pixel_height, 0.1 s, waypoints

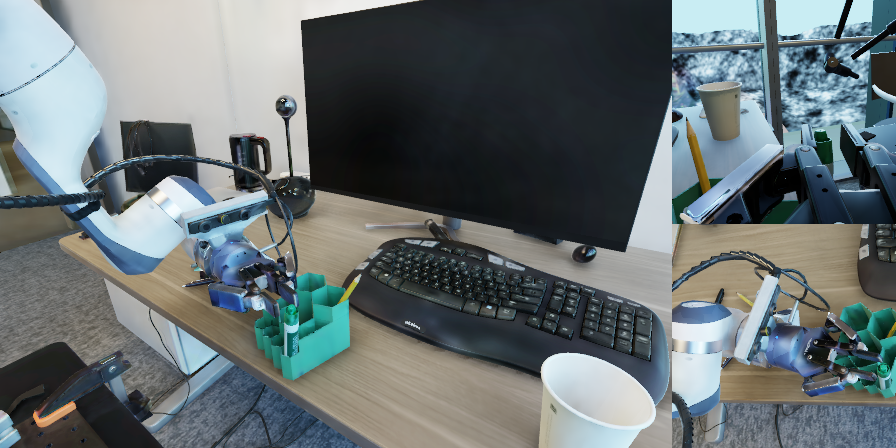R -80 268 391, 62 -3 -79, -79 3 -62, 26. Camera 388, -2 38 92, 100 4 0

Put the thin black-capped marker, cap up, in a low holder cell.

R274292123500498501499
